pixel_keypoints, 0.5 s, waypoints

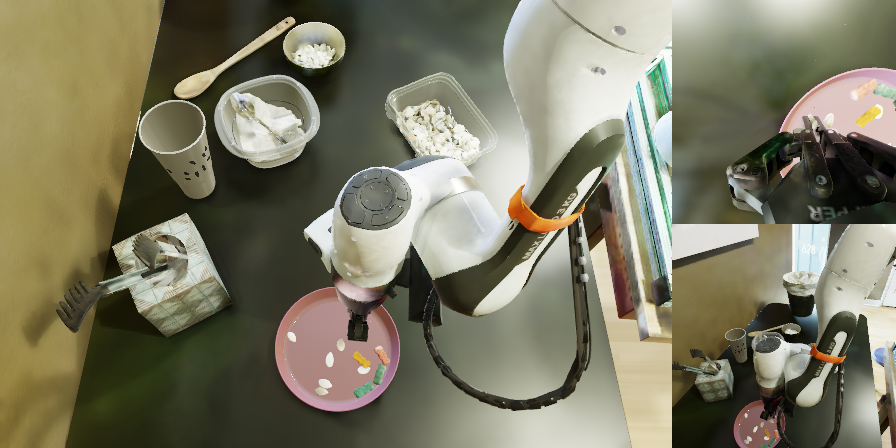R 34 140 825, -1 48 88, -9 87 -48, 9. Camera 817, 0 -45 -89

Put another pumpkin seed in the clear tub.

R539527453533571457533590462
